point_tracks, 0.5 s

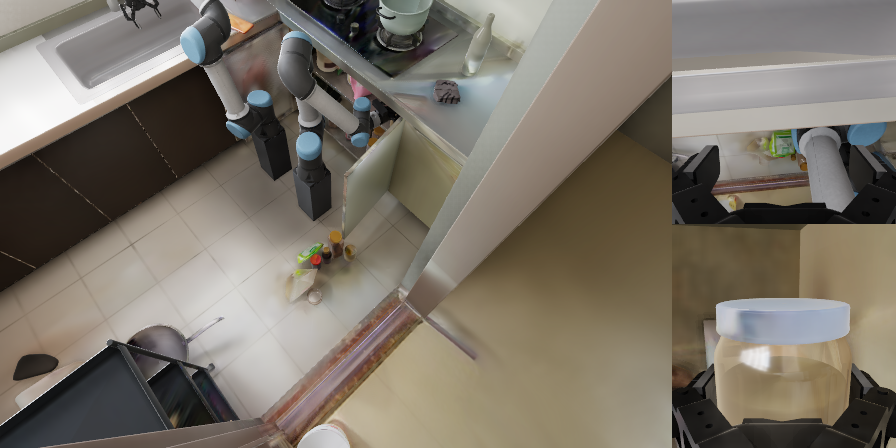R 326 -580 1787, 85 -47 24, 52 76 -38, 77. L -783 -849 1532, 34 67 66, 77 -60 22, 85. Camera 1486, 0 -45 -89
0: (382.3, 115.6, 1.759)
1: (396.6, 99.8, 1.806)
2: (408.3, 112.4, 1.769)
10: (129.8, -8.7, 1.453)
11: (160.9, 16.6, 1.544)
12: (138.9, 28.5, 1.521)

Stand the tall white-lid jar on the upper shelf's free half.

0: (382.4, 115.6, 1.758)
1: (396.2, 99.2, 1.807)
2: (408.9, 112.8, 1.767)
10: (129.8, -8.8, 1.453)
11: (160.9, 16.5, 1.543)
12: (138.9, 28.4, 1.520)
